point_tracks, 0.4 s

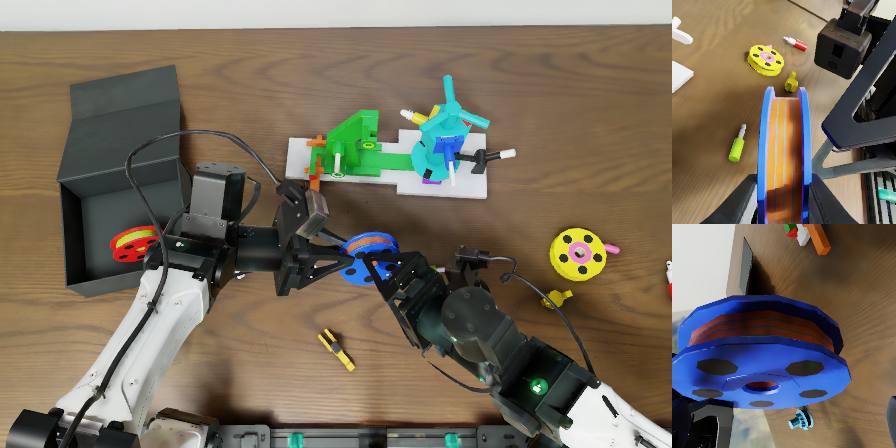R 62 74 744, -63 -41 66, 35 61 71, 91. L 11 39 739, 94 6 33, 18 72 -67, 21. Camera 915, -2 -33 -94
0: (452.3, 328.7, 0.664)
1: (369.9, 256.1, 0.704)
2: (394.6, 301.4, 0.783)
10: (253.2, 249.6, 0.699)
11: (347.1, 266.1, 0.725)
12: (341.1, 242.3, 0.752)

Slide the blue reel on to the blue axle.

0: (451.2, 323.1, 0.657)
1: (367.8, 249.3, 0.694)
2: (392.6, 294.8, 0.776)
10: (253.2, 249.6, 0.699)
11: (345.5, 259.9, 0.732)
12: (342.6, 248.3, 0.745)
